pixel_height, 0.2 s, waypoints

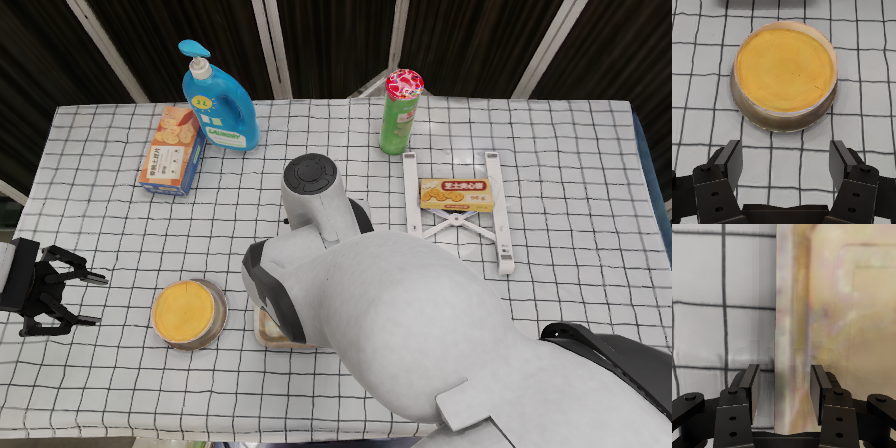R -43 803 267, 0 100 0, 1 0 -100, 33. L -410 685 150, 50 87 0, 0 0 -100, 55. Camera 839, -2 92 38, 100 2 0

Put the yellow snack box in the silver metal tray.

R322253036500500500503 L093300154500500500501
